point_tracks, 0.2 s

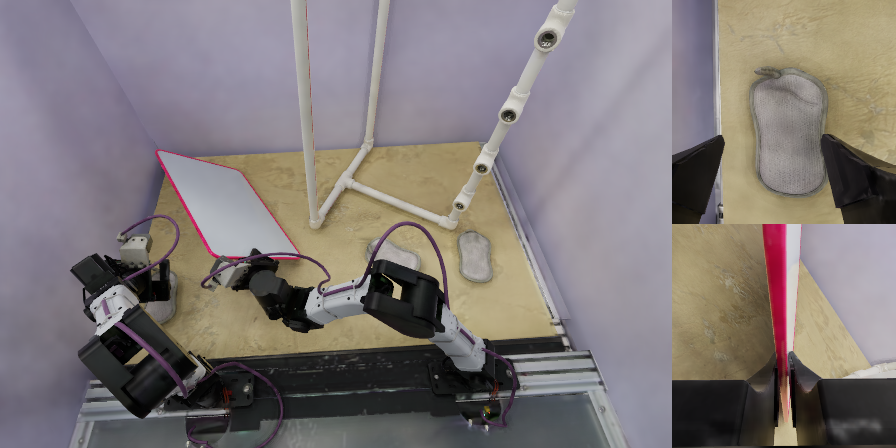R -208 73 896, -58 -59 56, 53 -80 -30, 7. L -477 157 919, -12 -15 98, 99 1 12, 89. Camera 915, -2 -56 -83
0: (276.1, 286.6, 0.830)
1: (250.1, 257.6, 0.900)
2: (255.0, 249.2, 0.892)
10: (128.2, 303.0, 0.801)
11: (171.6, 285.4, 0.926)
12: (126.7, 285.9, 0.912)

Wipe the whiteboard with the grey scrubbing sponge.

0: (275.4, 284.3, 0.808)
1: (247.1, 252.9, 0.871)
2: (251.6, 246.6, 0.867)
